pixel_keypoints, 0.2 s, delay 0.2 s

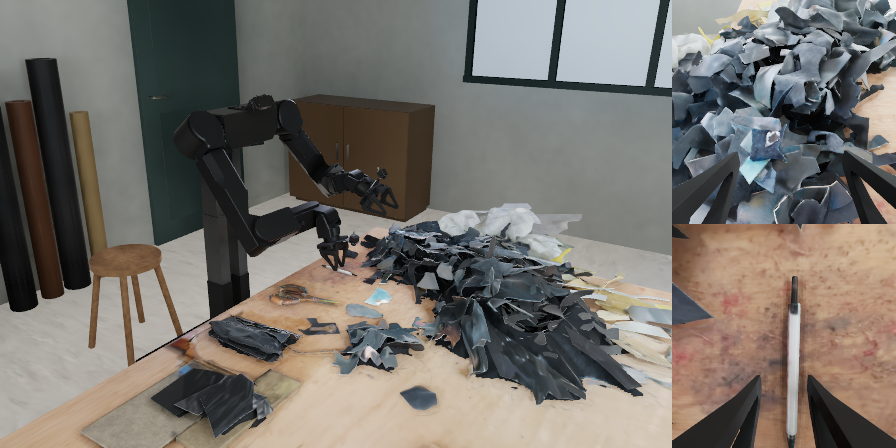R 7 140 2001, 22 95 20, -57 30 -77, 36. L 186 -52 2051, 72 63 -28, -56 29 -78, 82. Camera 835, 0 -94 -34

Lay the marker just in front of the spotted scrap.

R494516499506562497497569501 L528446500545485498561471502
